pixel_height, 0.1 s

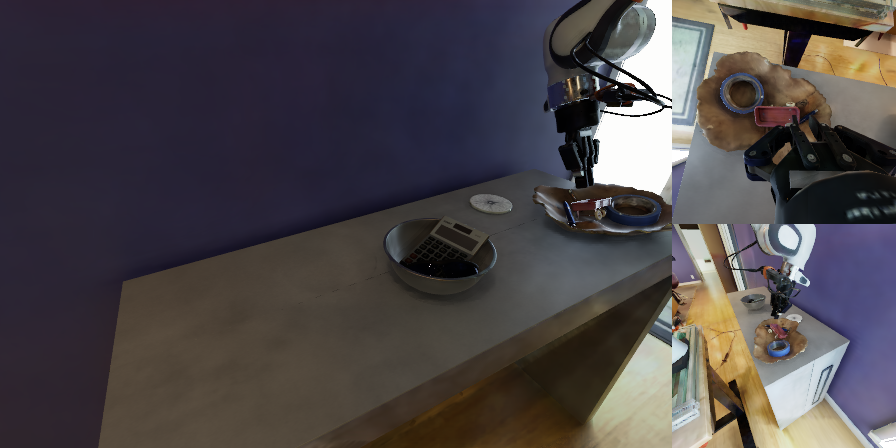R 533 309 663, 15 89 -42, -83 -11 -54, 26. Camera 420, -2 51 86, 100 4 0

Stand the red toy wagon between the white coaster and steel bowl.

R578183104499500502499
